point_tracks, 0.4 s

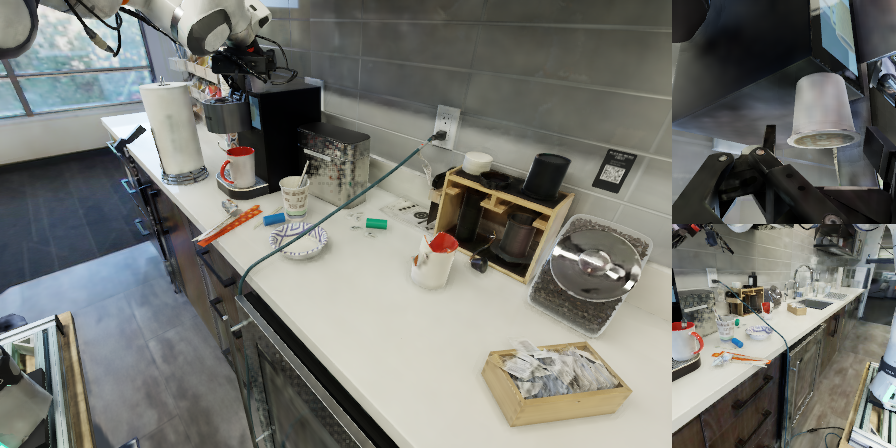R -231 -441 972, 4 16 99, -100 -5 5, 68. Camera 519, 2 -85 -53
0: (245.2, 47.1, 0.854)
1: (272.6, 75.5, 0.970)
2: (243.3, 74.6, 0.974)

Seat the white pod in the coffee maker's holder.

0: (245.1, 47.7, 0.857)
1: (263.6, 75.2, 0.974)
2: (252.3, 74.9, 0.976)
